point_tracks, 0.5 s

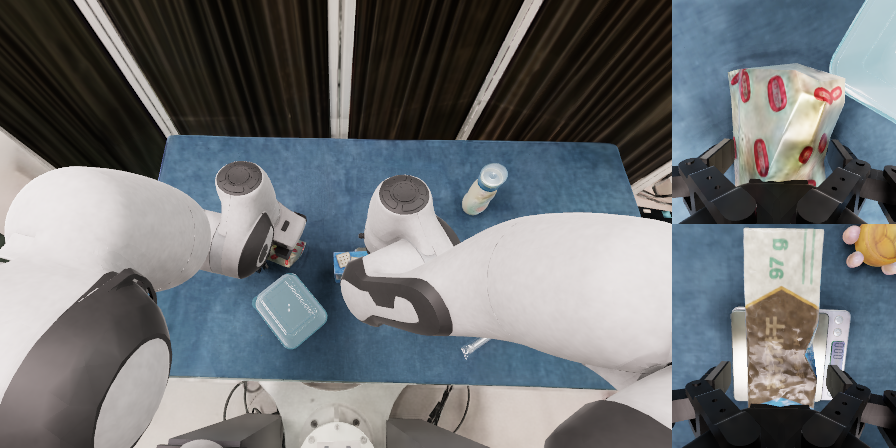R 93 85 832, 0 39 92, 2 92 -39, 85. L -147 55 888, 0 39 92, -38 85 -36, 85. Camera 850, 0 -39 -92
0: (385.7, 244.6, 0.721)
1: (377.5, 240.6, 0.852)
2: (380.6, 287.1, 0.811)
10: (263.4, 228.3, 0.777)
11: (262.3, 268.0, 0.869)
12: (282.4, 228.5, 0.906)

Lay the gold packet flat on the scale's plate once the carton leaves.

0: (386.4, 245.4, 0.720)
1: (378.0, 241.4, 0.850)
2: (381.2, 287.9, 0.810)
10: (263.4, 228.4, 0.777)
11: (262.3, 268.1, 0.869)
12: (282.3, 228.6, 0.906)
